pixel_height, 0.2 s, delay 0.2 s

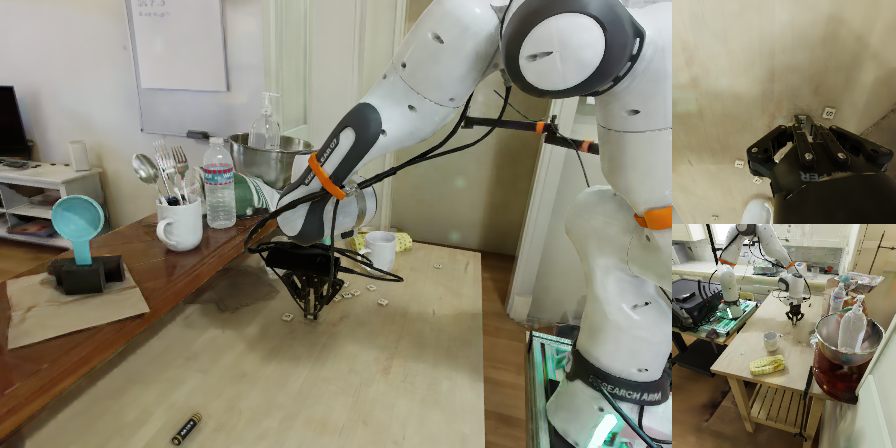R -32 497 737, 1 100 1, -96 0 28, 17. Camera 517, 1 37 93, 100 -4 0

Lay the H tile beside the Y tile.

R312313016499503501490
